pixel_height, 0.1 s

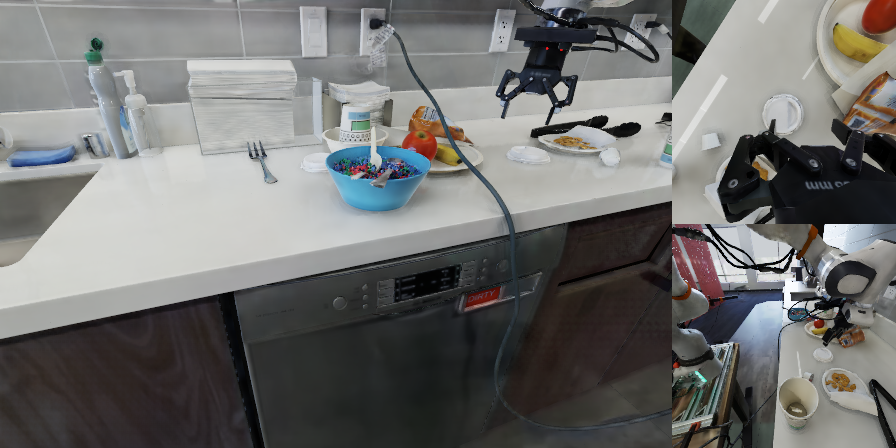R 432 171 761, -17 97 -19, -80 -3 60, 88. Camera 248, 0 50 87, 100 0 0

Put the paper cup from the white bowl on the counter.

R534126073517503483501
